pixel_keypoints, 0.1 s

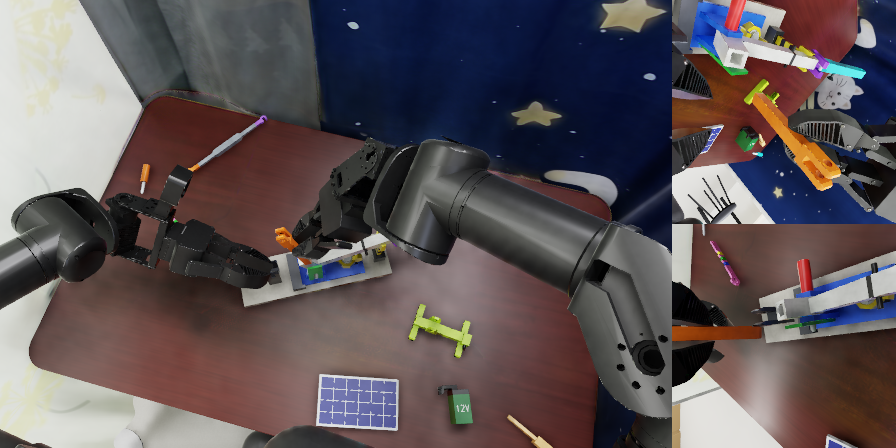R -54 33 811, -56 44 70, 12 88 -46, 12. L -121 80 861, 92 35 16, -5 51 -86, 25. Camera 969, 0 -36 -93

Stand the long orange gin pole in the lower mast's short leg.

R495483526455523524456541533 L342488506409541533409517535
